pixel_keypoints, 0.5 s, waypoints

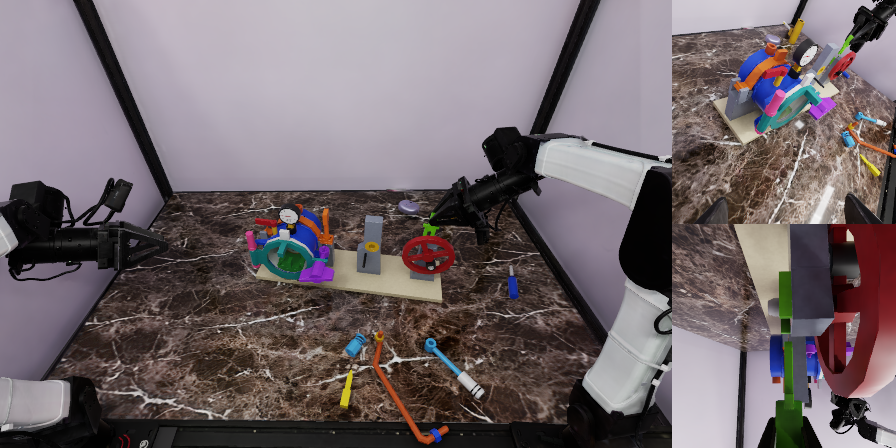R 212 -11 702, -73 42 53, -18 63 -76, 13. L -330 35 610, 84 1 54, 54 15 -83, 71. Camera 634, -2 -76 -65

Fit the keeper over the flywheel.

R650451501598491499598500514 L243531499326536503322521495
